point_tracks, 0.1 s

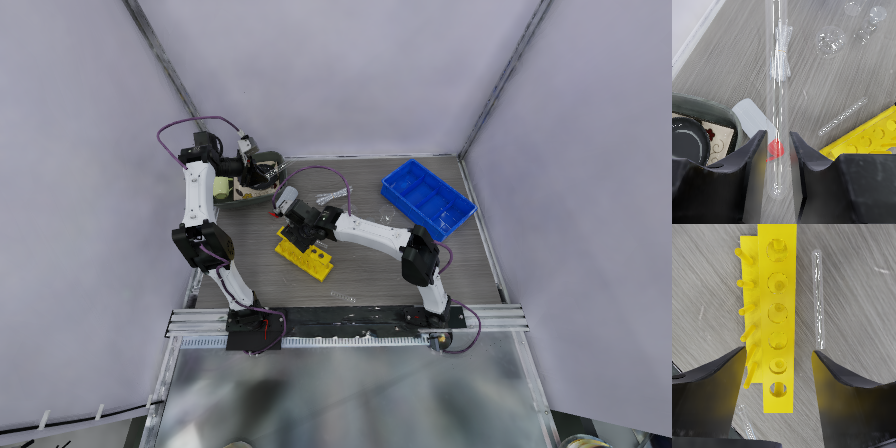R -110 51 912, -45 10 89, 57 -73 38, 59. L -242 -163 888, 80 -11 59, 44 78 -45, 18. Camera 966, -3 -50 -87
0: (317.6, 236.5, 0.805)
1: (297.0, 247.3, 0.897)
2: (311.1, 230.2, 0.927)
10: (227.1, 175.9, 0.818)
11: (266.0, 179.8, 0.880)
12: (262.5, 171.9, 0.897)

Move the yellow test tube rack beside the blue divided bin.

0: (317.4, 235.6, 0.801)
1: (296.5, 246.7, 0.892)
2: (310.5, 229.9, 0.922)
10: (226.5, 174.3, 0.811)
11: (265.4, 175.4, 0.872)
12: (263.6, 171.1, 0.881)
